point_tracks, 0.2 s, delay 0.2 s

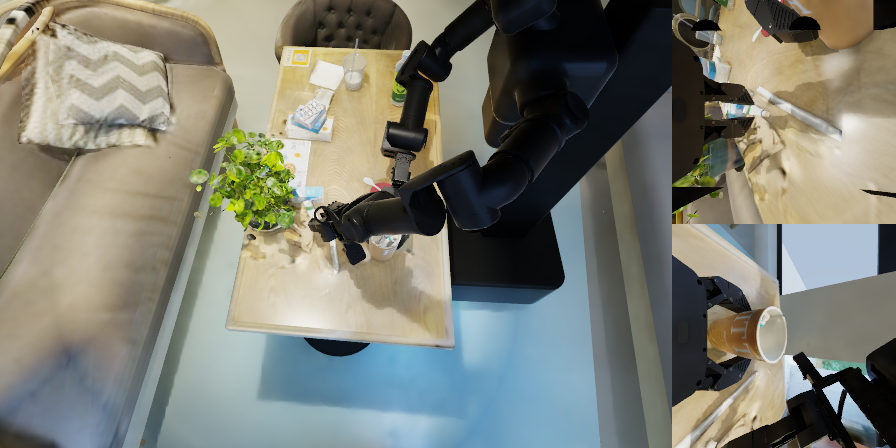R 136 67 1159, -20 98 -8, -97 -20 11, 81. L -51 -13 1195, -29 -13 95, -86 48 -20, 24. Camera 1114, -1 -46 -89
0: (390.3, 207.0, 1.169)
1: (399.5, 250.2, 1.154)
2: (365.5, 243.3, 1.165)
10: (330.0, 224.9, 1.081)
11: (312.8, 223.3, 1.191)
12: (325.4, 216.4, 1.199)

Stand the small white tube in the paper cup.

0: (390.4, 207.0, 1.169)
1: (399.0, 250.1, 1.154)
2: (366.1, 243.4, 1.165)
10: (328.7, 228.2, 1.092)
11: (311.3, 223.2, 1.200)
12: (324.6, 217.5, 1.209)
